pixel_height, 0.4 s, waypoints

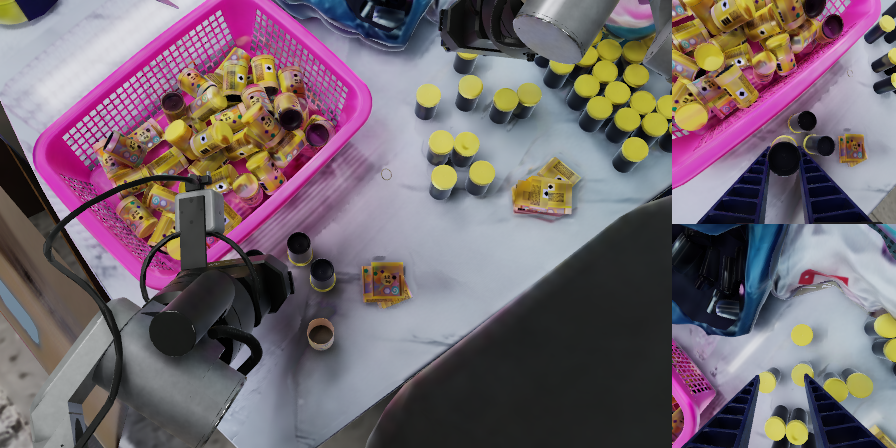R 160 782 499, -18 89 42, 98 19 1, 46. L -88 804 234, 17 80 58, 97 -25 6, 28. Camera 899, 0 94 33, 100 0 0

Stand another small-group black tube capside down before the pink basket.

R473043073522490479501 L259269070490504528490
